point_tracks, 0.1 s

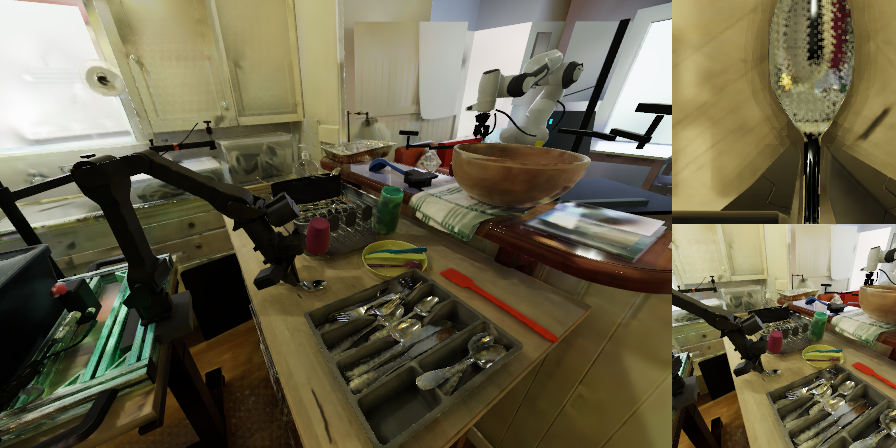R -107 147 630, 47 82 34, -15 45 -88, 9. Camera 430, -4 -89 -45
0: (269.1, 244.2, 0.589)
1: (296.4, 277.1, 0.642)
2: (293.1, 284.3, 0.617)

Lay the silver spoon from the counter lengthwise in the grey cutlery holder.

0: (268.9, 244.3, 0.589)
1: (295.9, 278.2, 0.638)
2: (293.7, 283.2, 0.621)
